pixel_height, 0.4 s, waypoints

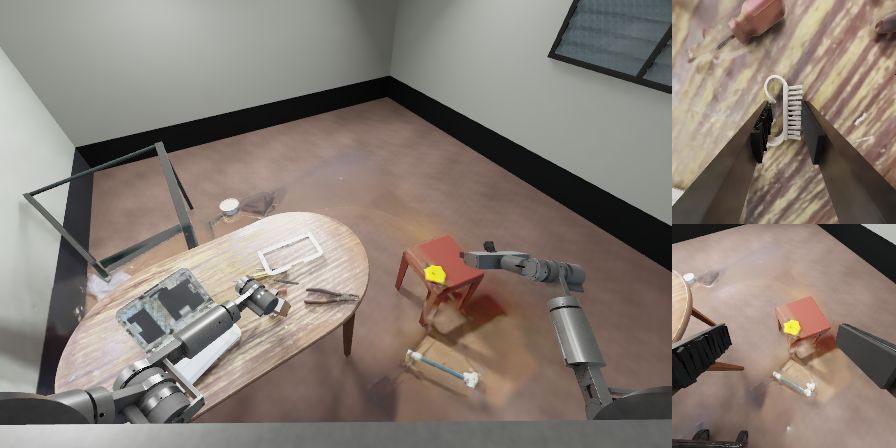R 489 831 640, -3 70 71, 100 2 2, 96. L -244 1012 530, 10 96 25, 93 0 -38, 26. Base. Camera 1040, -1 72 69, 100 1 0

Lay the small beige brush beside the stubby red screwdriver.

R476255209 L275310022500500500492
